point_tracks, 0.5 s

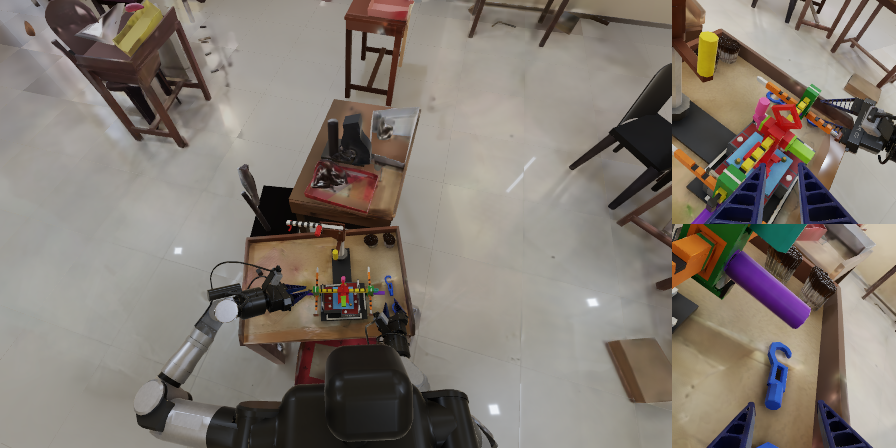R 220 318 1270, -4 -67 74, 76 -50 -41, 41. L -106 228 1088, 85 -15 51, 51 49 -70, 22. Camera 1338, -2 -50 -87
0: (395.8, 330.1, 1.181)
1: (384.2, 305.7, 1.283)
2: (396.8, 299.7, 1.258)
10: (272.5, 299.2, 1.028)
11: (308.2, 293.8, 1.074)
12: (302.8, 285.9, 1.103)

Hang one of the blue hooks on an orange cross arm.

0: (398.7, 326.0, 1.184)
1: (385.6, 303.8, 1.289)
2: (400.0, 299.7, 1.279)
10: (272.4, 299.2, 1.028)
11: (308.1, 293.8, 1.073)
12: (302.7, 285.9, 1.103)
